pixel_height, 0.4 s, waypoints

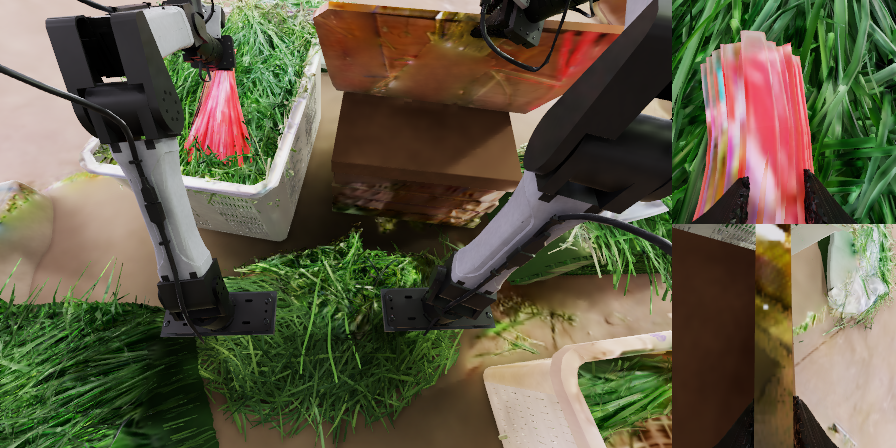R 247 266 507, -43 70 57, 16 -56 81, 16. L -285 448 690, -1 71 70, 100 -1 2, 24. Camera 840, 0 90 44, 100 0 0

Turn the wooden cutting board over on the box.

R478048553517510486496 L225062392500499501476
